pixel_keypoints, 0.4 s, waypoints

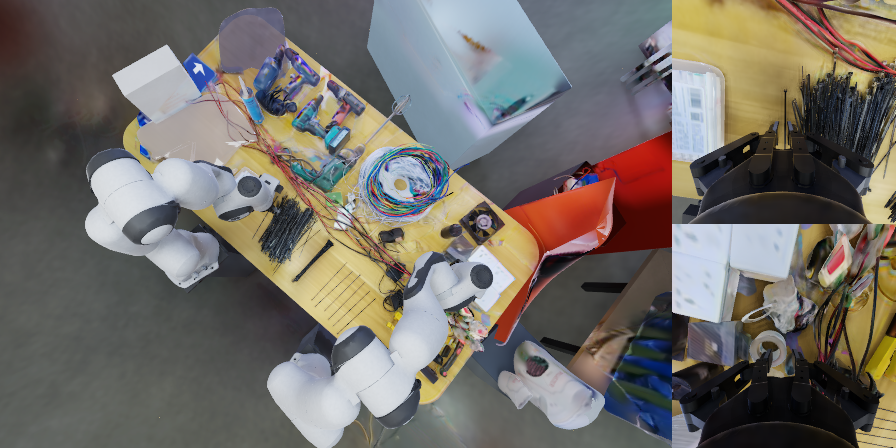R 397 193 1323, -2 15 99, -53 84 -13, 32. L -263 -62 1409, -1 15 99, 88 48 -6, 13. Camera 1406, 1 -15 -99

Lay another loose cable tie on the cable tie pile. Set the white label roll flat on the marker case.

R615578530608567527600589526 L427466501435478501431474500
